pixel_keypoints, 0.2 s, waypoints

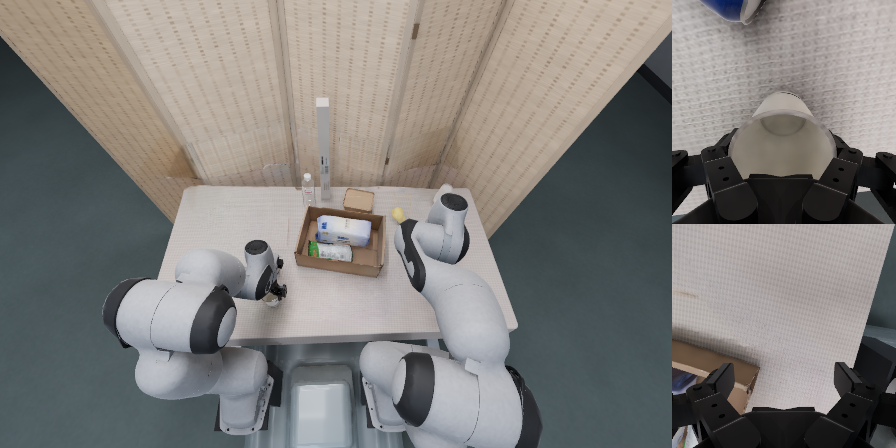R 299 120 1038, -1 54 84, 21 82 -53, 85. L -256 283 1166, -3 65 76, 99 13 -7, 65. Camera 1197, 1 -54 -84

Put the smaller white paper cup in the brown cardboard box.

R595526500579530503592574497 L429581473443606475424602474
